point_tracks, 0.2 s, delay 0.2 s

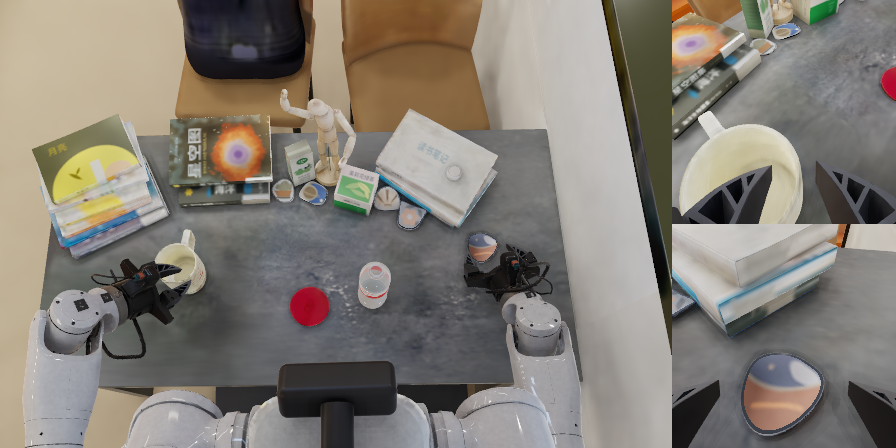R 336 66 1320, -14 -56 82, 98 -18 5, 86. L -313 109 1217, 52 -23 82, 65 73 -21, 39. Camera 1305, -2 -34 -94
0: (510.1, 290.0, 1.222)
1: (466.0, 258.6, 1.317)
2: (512.9, 250.0, 1.322)
10: (133.8, 297.5, 1.119)
11: (189.9, 289.0, 1.211)
12: (172.3, 267.0, 1.224)

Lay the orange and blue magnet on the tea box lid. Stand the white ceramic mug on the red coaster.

0: (506.8, 286.8, 1.234)
1: (463.8, 255.6, 1.330)
2: (509.7, 247.4, 1.334)
10: (138.0, 296.0, 1.129)
11: (193.2, 287.5, 1.222)
12: (176.0, 266.0, 1.234)
